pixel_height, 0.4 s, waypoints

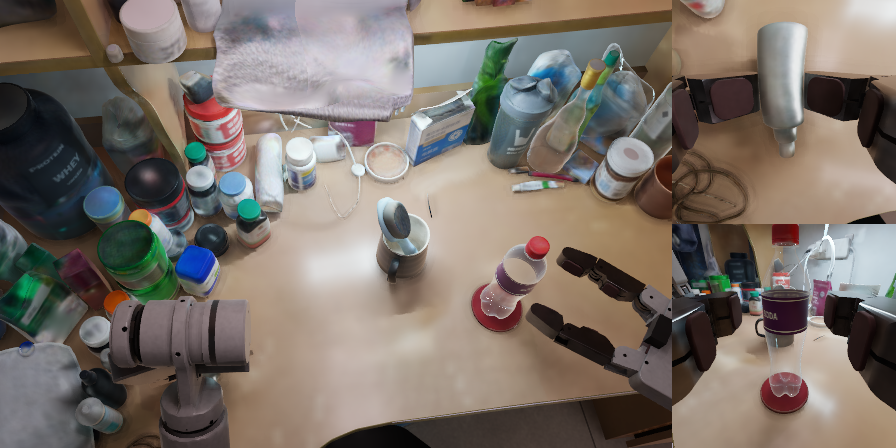R 338 809 322, -81 6 58, 58 3 81, 101. L -231 975 240, -6 98 17, 95 1 30, 10. Camera 991, 0 88 47, 100 0 0

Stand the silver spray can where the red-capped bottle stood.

R551285182500500500501 L205358036500500500490
